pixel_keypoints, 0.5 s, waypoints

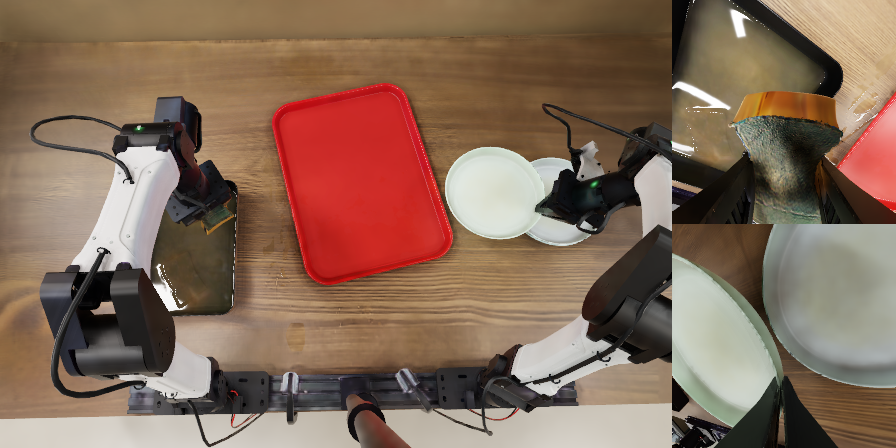R 378 -28 852, -38 17 91, 85 44 27, 4. L -225 -29 827, 3 29 96, 81 -57 15, 45. Camera 894, 0 -30 -95

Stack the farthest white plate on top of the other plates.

R814465501745476502751484500 L329460540365482534339510533
